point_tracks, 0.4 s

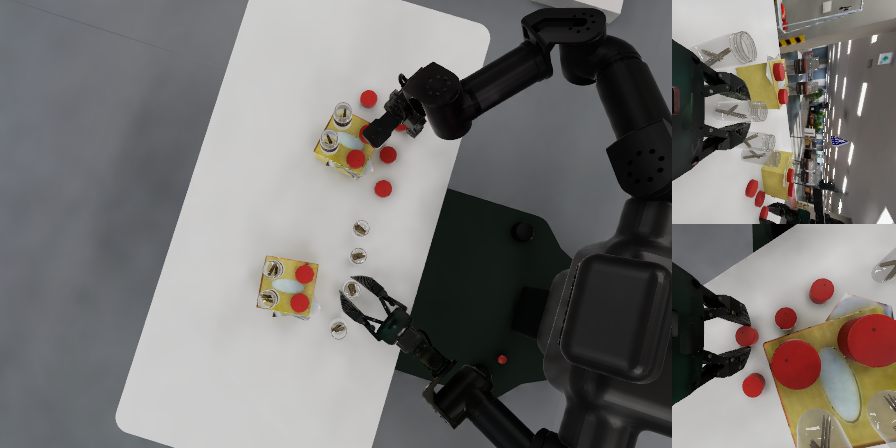R 158 -246 1382, 0 7 100, -69 -72 4, 42. L 28 143 1310, -74 -62 27, 65 -76 5, 39. Camera 1372, 0 -7 -100
0: (407.8, 109.5, 1.262)
1: (410.3, 131.7, 1.381)
2: (392.4, 113.6, 1.383)
10: (388.2, 320.6, 1.278)
11: (356.5, 276.2, 1.311)
12: (339.8, 296.0, 1.308)

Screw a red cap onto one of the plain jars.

0: (414.3, 113.8, 1.219)
1: (413.0, 135.7, 1.338)
2: (394.9, 119.6, 1.339)
10: (387.8, 320.1, 1.279)
11: (353.9, 278.4, 1.311)
12: (341.6, 293.0, 1.309)
